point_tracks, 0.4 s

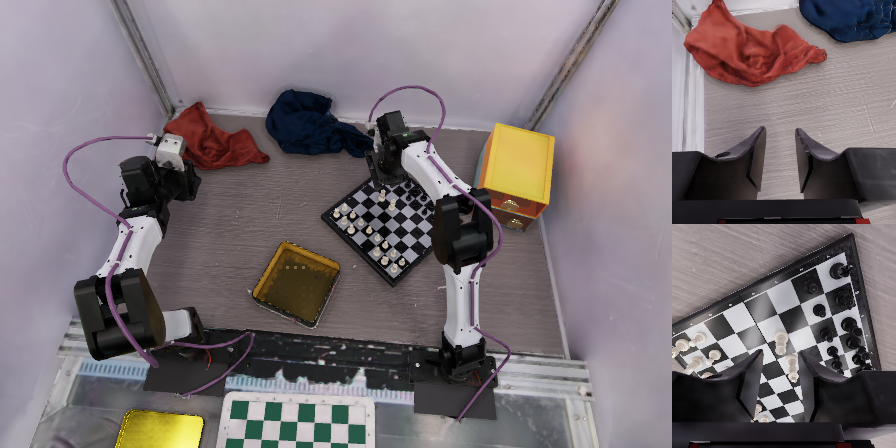R 130 -108 1109, -14 11 98, 95 -26 17, 39. L -359 -116 1009, 20 -57 80, 97 21 -10, 32. Camera 991, 1 -49 -87
0: (396.2, 174.2, 0.991)
1: (373.4, 187.1, 1.105)
2: (393.7, 181.8, 1.114)
10: (165.7, 203.0, 0.913)
11: (201.3, 179.5, 1.006)
12: (181.6, 175.4, 1.011)

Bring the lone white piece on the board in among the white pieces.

0: (394.1, 178.8, 1.014)
1: (372.8, 192.4, 1.127)
2: (392.8, 187.3, 1.136)
10: (165.7, 203.1, 0.913)
11: (201.3, 179.5, 1.006)
12: (181.7, 175.4, 1.011)
